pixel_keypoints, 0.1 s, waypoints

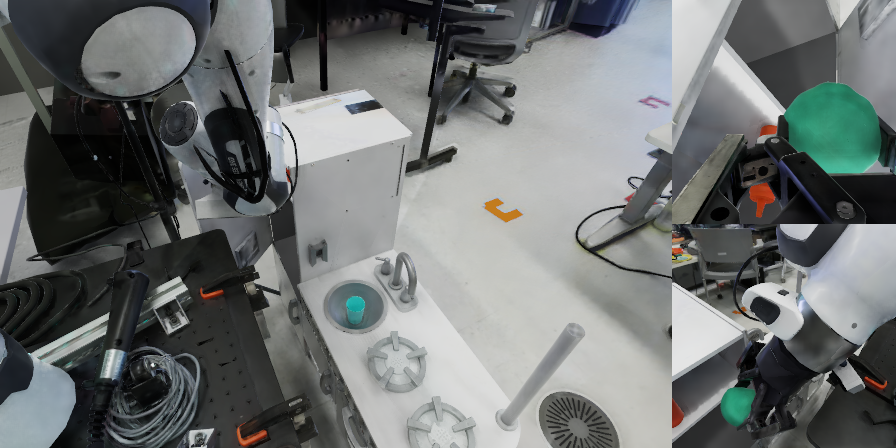R -177 -78 911, 15 20 97, -99 6 14, 58. Camera 865, 0 -72 -70

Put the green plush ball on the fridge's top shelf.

R415425575452440555439442559
